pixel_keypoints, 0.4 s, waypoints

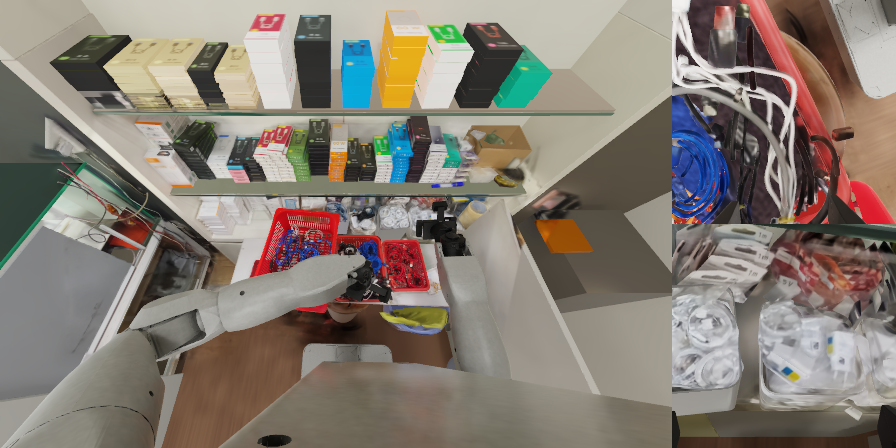R 368 -10 829, 10 -38 92, 99 -7 -14, 89. L 70 219 724, 7 51 86, -44 79 -43, 40. Base. Head 0 60. Camera 914, 0 -51 -86

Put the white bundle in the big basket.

R605515500580498501609494501 L521581504517610502525582506 B500500500 E500500
